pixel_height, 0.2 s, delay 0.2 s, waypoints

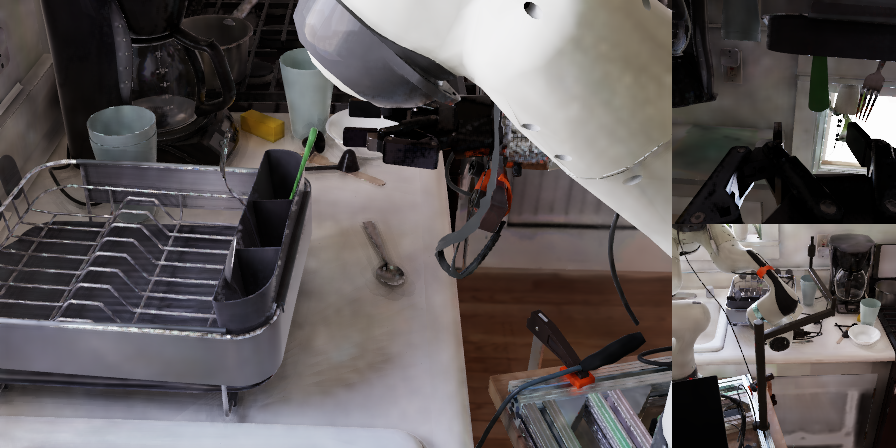R 18 450 892, -99 2 11, -10 6 -99, 61. Camera 669, 0 55 84, 100 0 0

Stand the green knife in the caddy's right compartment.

R363105245497497499526
